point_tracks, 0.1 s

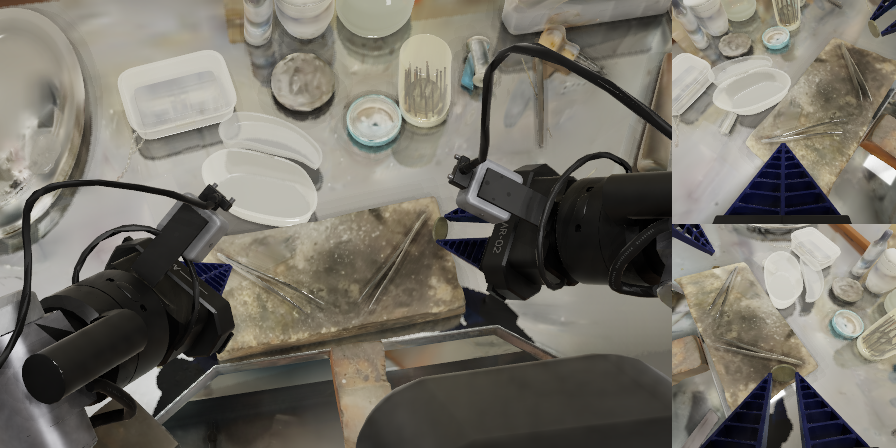R 106 5 1006, -68 -1 73, 32 -90 28, 25. L -103 43 989, 44 -27 86, 76 61 -20, 0. Camera 982, 0 -45 -89
0: (556.0, 232.3, 0.919)
1: (442.3, 251.5, 1.000)
2: (456.3, 208.2, 1.012)
10: (147.3, 314.1, 0.886)
11: (232.6, 276.9, 0.987)
12: (216.5, 263.4, 0.991)

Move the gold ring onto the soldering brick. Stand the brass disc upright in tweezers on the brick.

0: (552.7, 235.3, 0.918)
1: (442.1, 240.9, 1.001)
2: (448.6, 221.7, 1.007)
10: (143.0, 307.4, 0.883)
11: (232.0, 282.2, 0.985)
12: (205.9, 258.7, 0.992)
